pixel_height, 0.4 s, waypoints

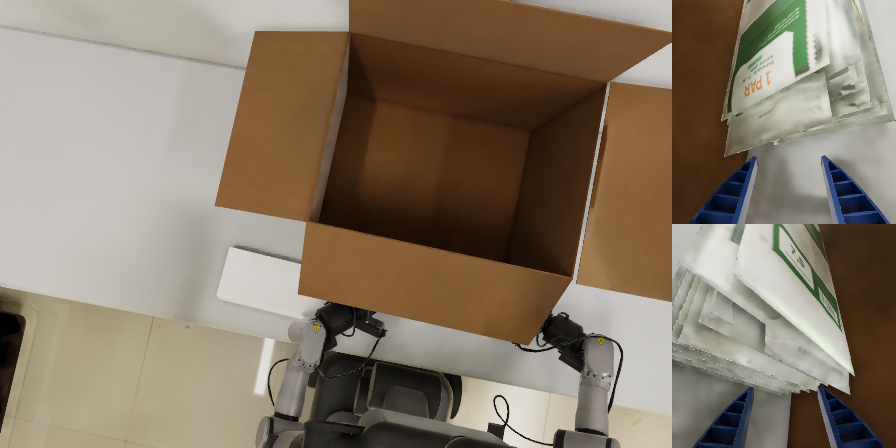R 440 1400 -90, -76 41 50, 1 -76 65, 49. L 122 1399 -87, 82 46 35, -1 62 -78, 49. Camera 1450, -2 100 8, 100 2 0

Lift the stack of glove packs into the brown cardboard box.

R489294051500500500501 L395292053500500500501
